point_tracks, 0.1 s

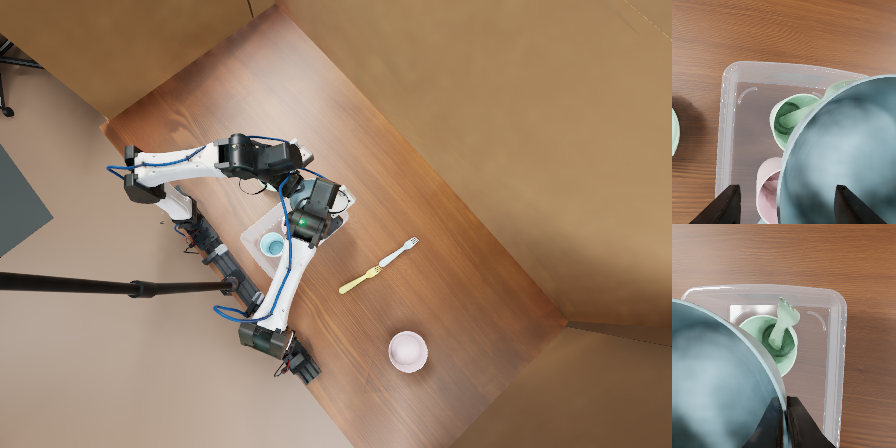R -29 -31 962, 12 -15 98, 65 76 3, 4. L -111 -111 961, 39 11 92, 70 62 -37, 43. Camera 1168, 0 -22 -98
0: (318.1, 218.9, 0.844)
1: (322.8, 209.7, 0.962)
2: (328.4, 216.3, 0.963)
10: (271.8, 173.3, 0.851)
11: (303.4, 190.4, 0.949)
12: (288.5, 177.3, 0.972)

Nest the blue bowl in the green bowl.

0: (318.1, 218.9, 0.845)
1: (323.2, 210.3, 0.962)
2: (327.9, 215.8, 0.963)
10: (272.7, 173.9, 0.861)
11: (303.3, 190.8, 0.960)
12: (288.4, 177.9, 0.982)
